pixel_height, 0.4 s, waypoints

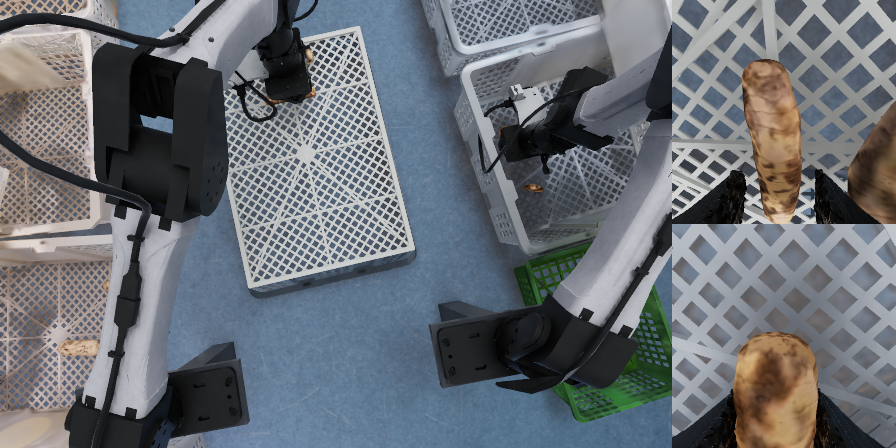R 363 838 240, -5 98 18, 97 1 26, 34. L -66 691 293, 11 99 -8, -17 10 98, 36. Camera 862, 1 100 9, 100 -1 0

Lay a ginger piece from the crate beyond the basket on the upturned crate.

R523134077502500499466 L286068240501500500535
